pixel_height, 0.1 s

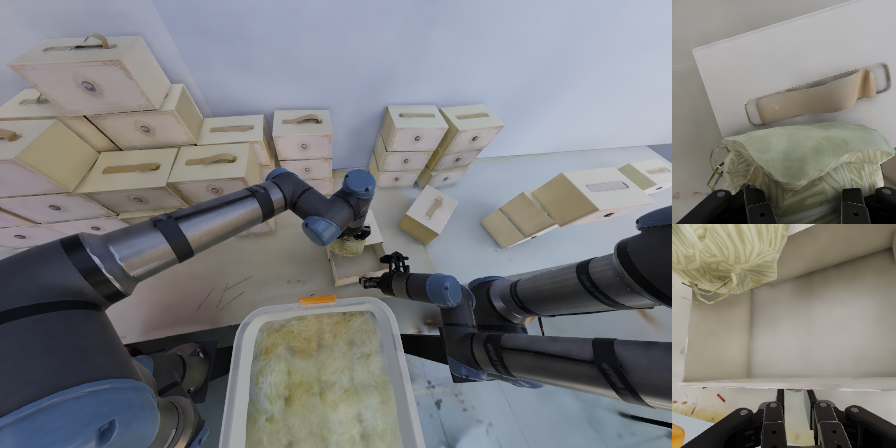R 136 718 165, -50 83 26, 87 46 19, 21. L 67 630 290, 0 100 0, 100 0 -3, 50. Camera 785, 4 87 49, 100 -4 0

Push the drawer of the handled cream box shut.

R364281067500500500479 L349246157500491500460
